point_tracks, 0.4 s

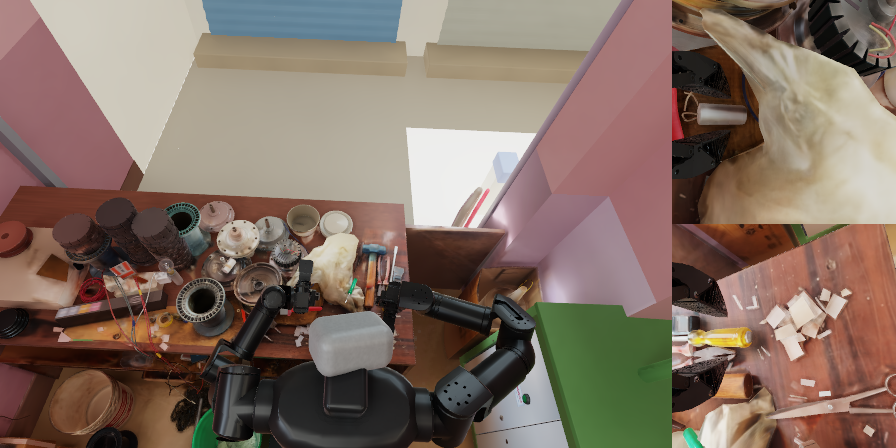R 194 306 1370, 5 32 95, -97 -21 12, 45. L -108 274 1424, 3 13 99, 100 9 -4, 35. Camera 1377, 2 -54 -84
0: (390.7, 302.0, 1.257)
1: (396.3, 307.8, 1.366)
2: (379.1, 303.6, 1.374)
10: (304.9, 296.6, 1.305)
11: (315.4, 295.2, 1.423)
12: (301.3, 293.8, 1.425)

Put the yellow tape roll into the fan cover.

0: (390.3, 302.1, 1.257)
1: (396.0, 308.0, 1.367)
2: (378.6, 303.8, 1.375)
10: (303.0, 298.2, 1.280)
11: (314.8, 295.1, 1.398)
12: (300.0, 293.7, 1.402)
